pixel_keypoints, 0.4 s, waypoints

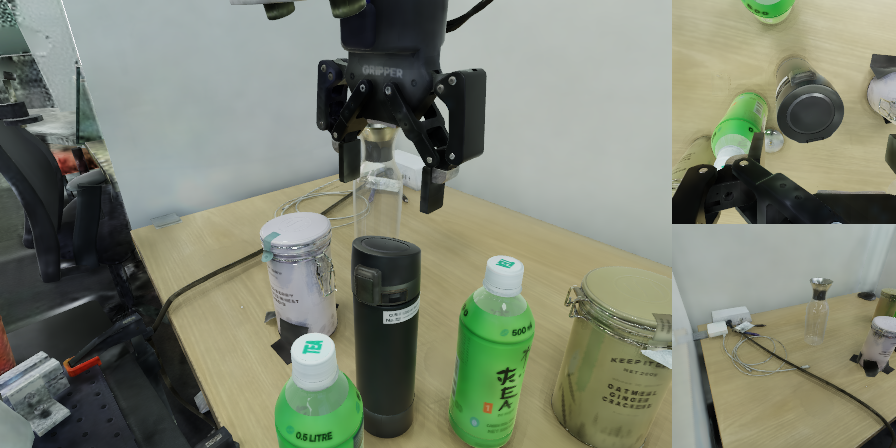R 44 -25 344, 2 89 45, -67 -32 67, 88. Camera 404, -5 -89 -45

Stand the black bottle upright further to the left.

R549398602596620597509552579
